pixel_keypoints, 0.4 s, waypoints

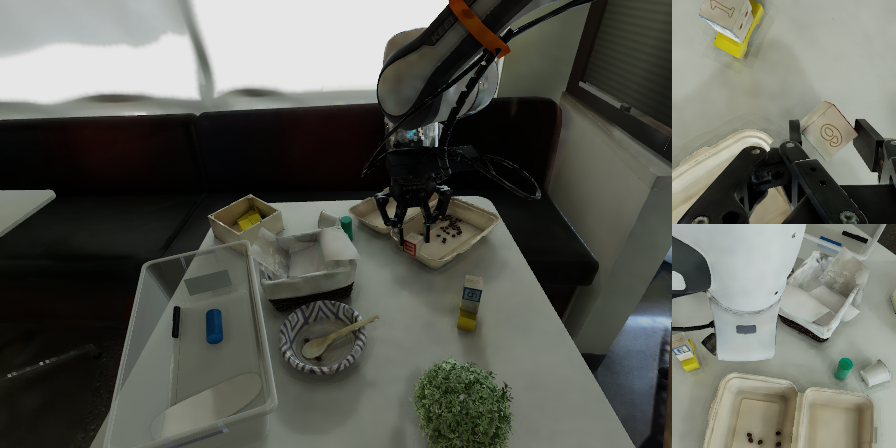R 145 26 682, 10 93 37, -99 12 -3, 41. Camera 544, -7 -82 -57

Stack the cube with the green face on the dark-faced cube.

R615435394621531411612537405
